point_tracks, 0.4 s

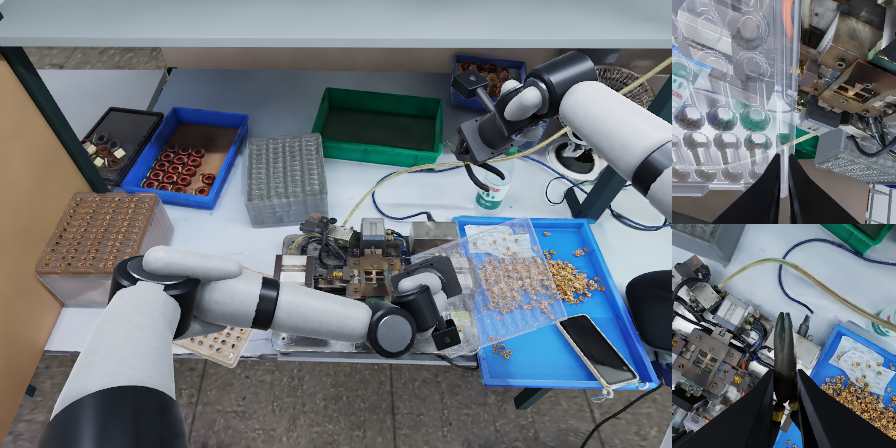R 226 -125 747, -24 19 95, 88 -37 30, 15. L 153 91 769, 9 -8 99, -93 36 11, 4. Camera 877, 0 -62 -78
0: (506.4, 124.9, 0.633)
1: (456.0, 156.3, 0.741)
2: (471.5, 150.0, 0.752)
10: (428.6, 289.7, 0.650)
11: (413.5, 276.5, 0.770)
12: (426.2, 271.9, 0.767)

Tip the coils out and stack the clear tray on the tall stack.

0: (506.4, 124.9, 0.633)
1: (459.3, 155.0, 0.744)
2: (468.2, 151.3, 0.750)
10: (459.3, 295.2, 0.655)
11: (446.2, 275.4, 0.774)
12: (457.1, 272.7, 0.770)
